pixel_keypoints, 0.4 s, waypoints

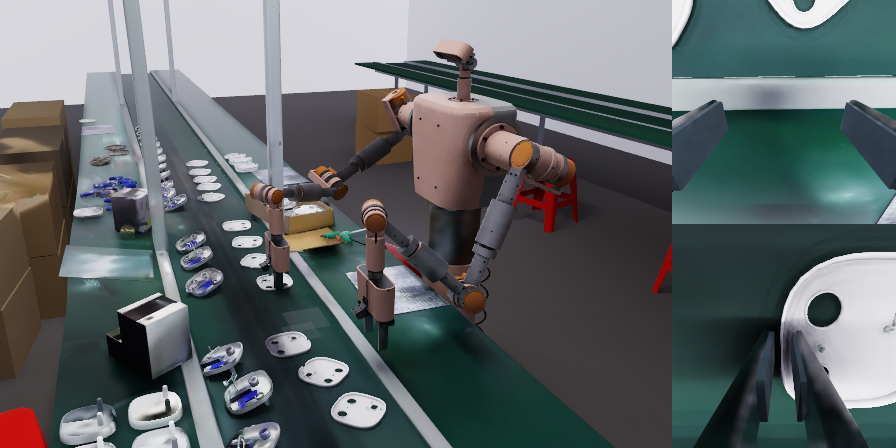R -179 192 1949, 0 94 34, -35 -32 88, 11. L 95 268 1499, 2 94 34, -33 -31 89, 78. Camera 843, 0 -94 -34

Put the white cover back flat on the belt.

R442540500445597498442589502 L540600500533653499548682499
